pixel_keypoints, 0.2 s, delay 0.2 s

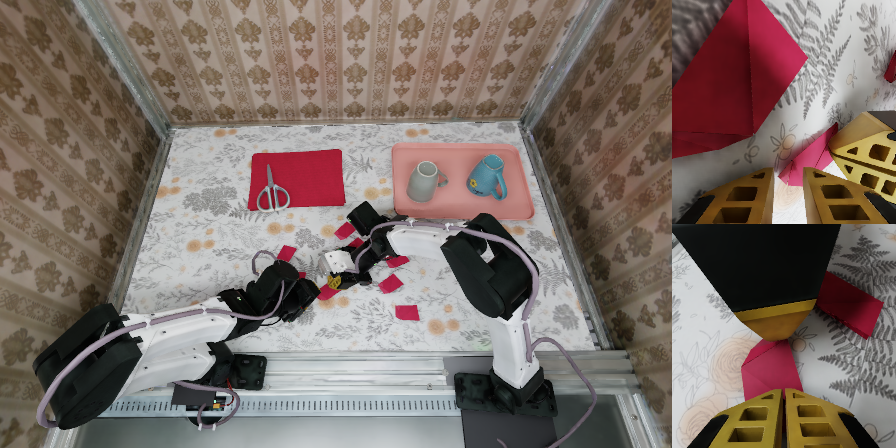R -8 145 880, -67 61 42, -42 -78 46, 0. L -56 171 865, 54 4 84, 59 -72 -35, 14. Camera 851, -2 -50 -87

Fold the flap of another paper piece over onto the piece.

R532548502500596503496585503 L445614494484594492474611495
